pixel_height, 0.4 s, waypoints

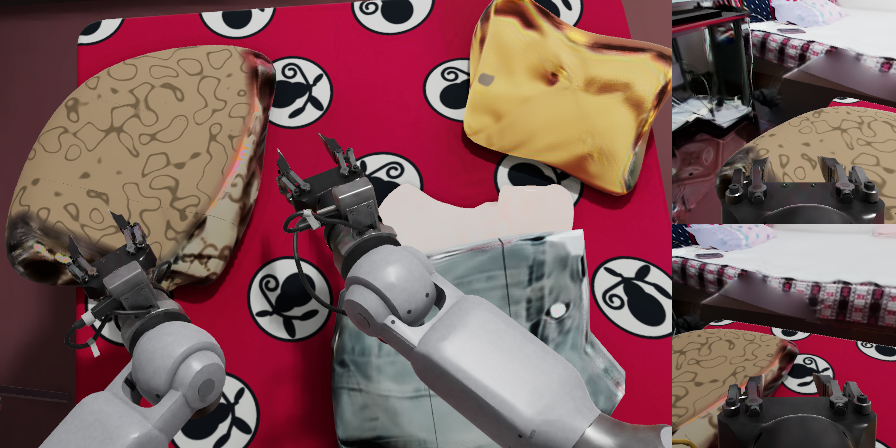R -44 1220 554, -35 49 80, 92 1 40, 55. L -308 1242 453, -48 49 73, 83 0 55, 54. Camera 1356, 0 94 35, 100 0 0

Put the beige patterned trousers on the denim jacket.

R260109115499489499501 L072219082496489497499
